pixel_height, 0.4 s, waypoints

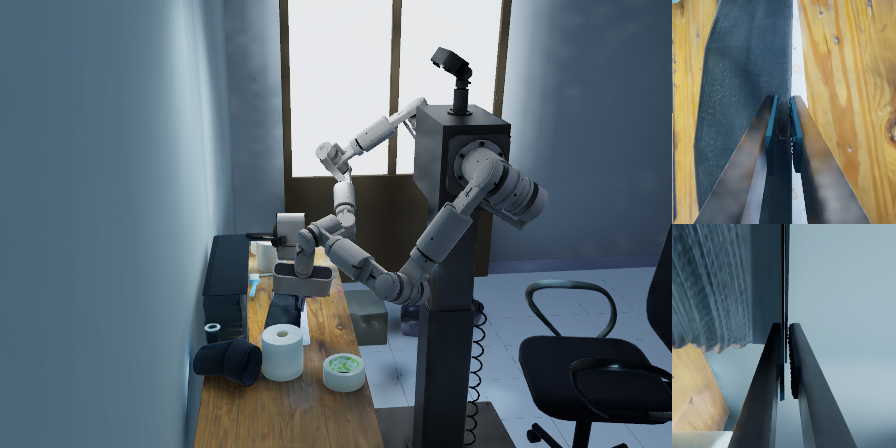R -283 766 1976, -100 0 2, 0 -100 -1, 3. L -107 869 1680, -10 86 50, 99 11 2, 8. Camera 928, 0 34 94, 100 0 0

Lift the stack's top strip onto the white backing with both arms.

R253237162499500500497 L329305057500501500492
